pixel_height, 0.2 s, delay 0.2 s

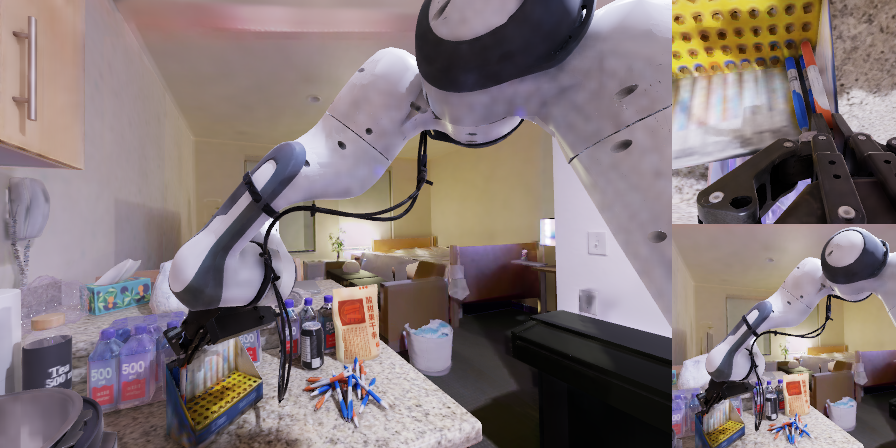R -312 262 513, -51 85 16, -48 -13 -87, 9. Camera 417, 0 -1 100, 100 2 0

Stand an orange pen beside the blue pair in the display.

R185363145500499500492
